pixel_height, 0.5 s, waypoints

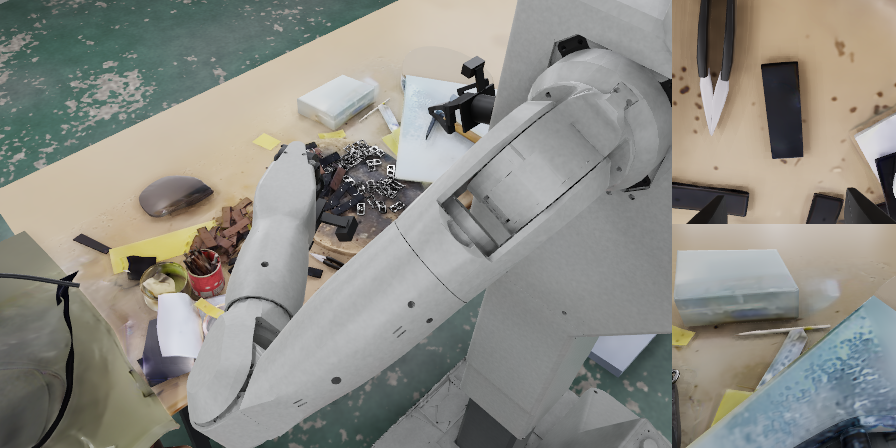R 239 910 1127, -62 37 69, 75 2 66, 89. L -64 986 791, 0 100 0, -33 0 -94, 46. Camera 1049, 0 76 65, 100 0 0

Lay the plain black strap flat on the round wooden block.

R447102139500500500499 L306265002500493499493
